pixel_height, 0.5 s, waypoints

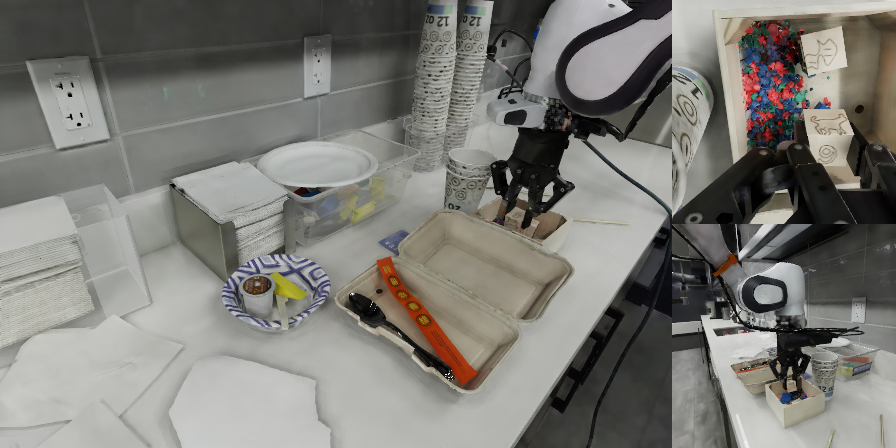R 337 354 606, 2 100 -2, 63 -3 -77, 30. Camera 422, 2 53 85, 100 -4 0

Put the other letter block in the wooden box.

R511224048502500502470
